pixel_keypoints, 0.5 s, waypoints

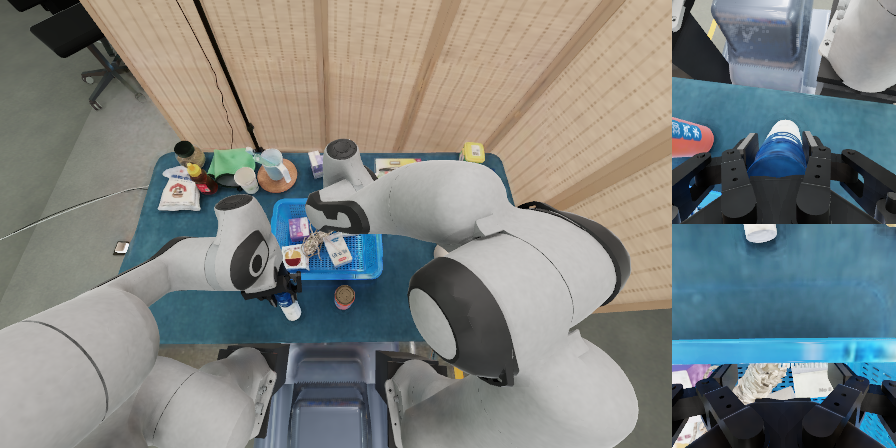R 5 -44 877, -2 38 92, 100 1 2, 85. L -141 202 695, 15 74 65, -98 21 -1, 42. Camera 871, 1 -38 -92

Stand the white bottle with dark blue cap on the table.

R500438521483468516516463520 L438579469442605503450608498
